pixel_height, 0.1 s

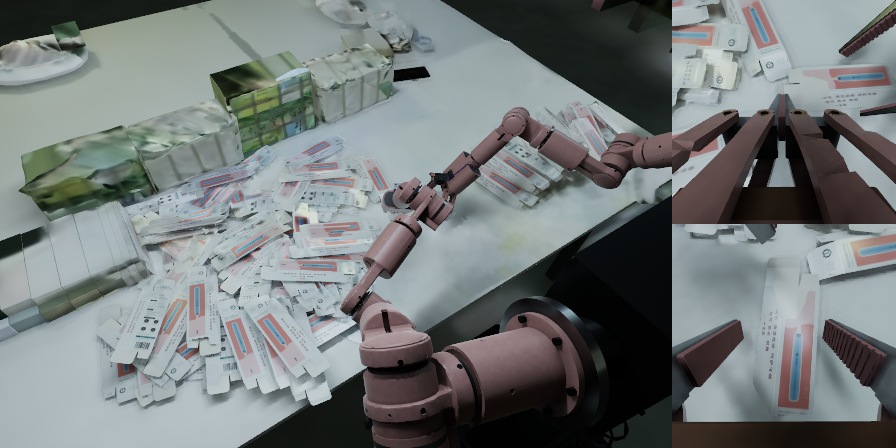R 261 935 847, -53 84 -6, -11 0 99, 81. L 165 912 815, 3 82 57, 100 1 -7, 0. Camera 962, 0 77 64, 100 0 0

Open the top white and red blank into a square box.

R425207025500500500501 L394210049500500500500
